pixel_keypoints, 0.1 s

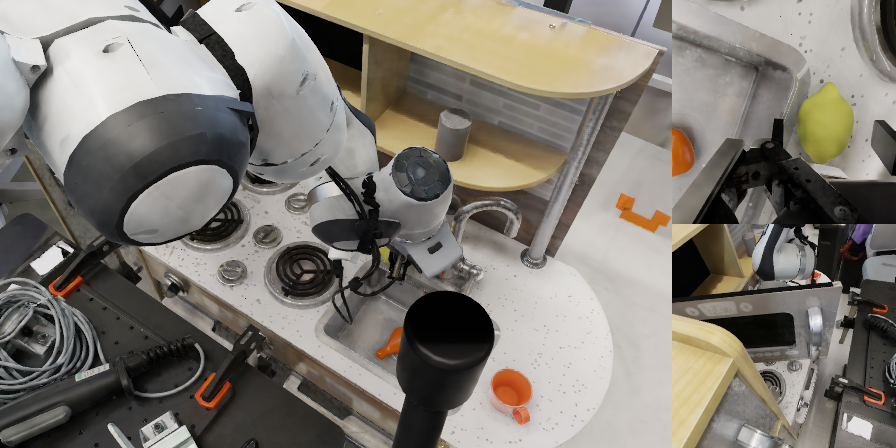R 107 49 979, 2 31 95, 21 -93 30, 67. Camera 812, 0 -63 -77

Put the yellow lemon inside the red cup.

R569512500560563506565524494
